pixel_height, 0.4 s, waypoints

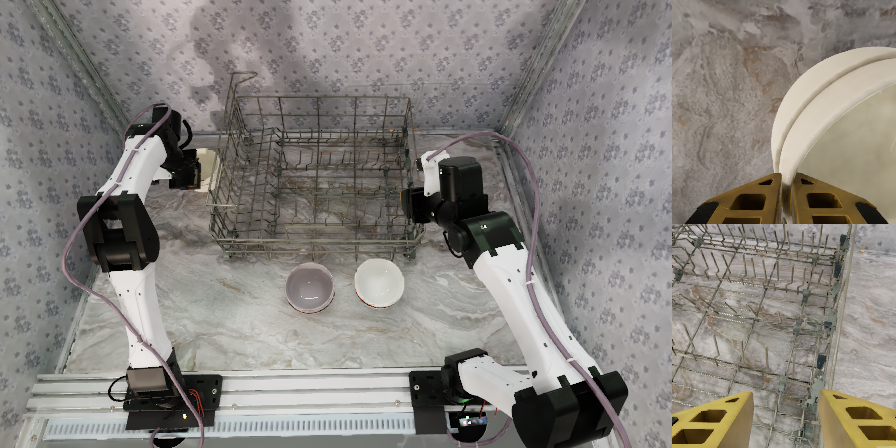R 163 643 453, -22 63 74, 97 5 24, 34. L -375 818 621, 5 96 26, -7 -25 96, 3. Camera 902, -1 86 51, 100 1 0

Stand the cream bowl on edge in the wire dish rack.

R412191283505490490499 L190174131502502500497
